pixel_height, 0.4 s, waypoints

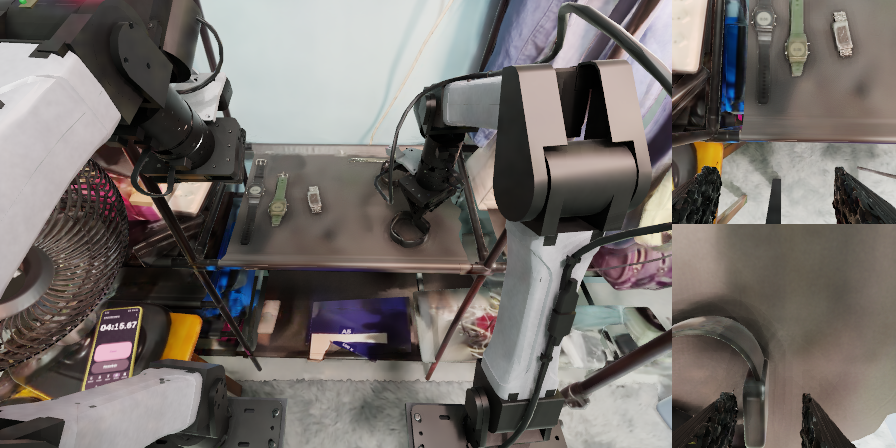R 168 529 468, 0 100 6, 83 -3 56, 32. L -158 319 351, 2 87 49, 100 -1 -3, 57. Camera 573, -1 77 63, 100 1 0

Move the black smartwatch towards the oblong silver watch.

R422222022492500500486 L218172254500500500501
